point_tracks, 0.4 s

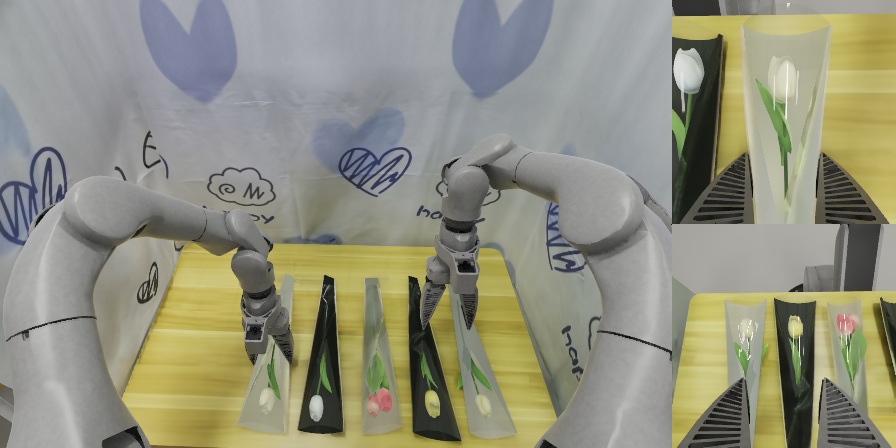R 242 217 875, 2 89 46, -100 0 5, 86. L -155 330 972, 2 80 60, -100 -1 5, 80. Camera 937, -1 -72 -70
0: (452.0, 277.6, 0.819)
1: (470.4, 322.8, 0.872)
2: (421.6, 322.3, 0.877)
10: (266.3, 327.2, 0.900)
11: (252.3, 358.3, 0.975)
12: (293.0, 359.3, 0.970)

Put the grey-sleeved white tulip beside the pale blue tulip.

0: (452.0, 277.5, 0.819)
1: (470.6, 322.7, 0.872)
2: (421.4, 322.1, 0.878)
10: (266.9, 327.1, 0.901)
11: (253.3, 358.2, 0.976)
12: (293.3, 359.2, 0.971)
